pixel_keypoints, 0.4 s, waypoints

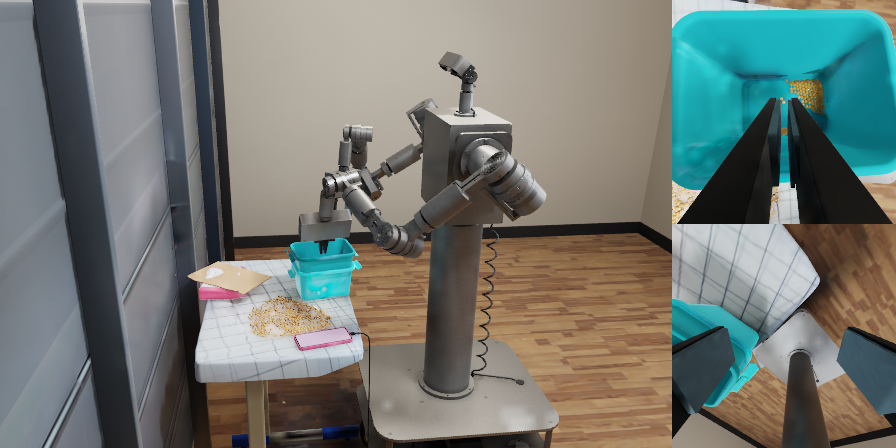R 15 -37 2086, -8 96 26, 61 -16 78, 82. L -42 75 1888, -8 65 76, 98 -11 19, 4. Camera 885, 0 -94 -34

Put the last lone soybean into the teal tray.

R507434499495487498513481499 L490519529487553526483554527
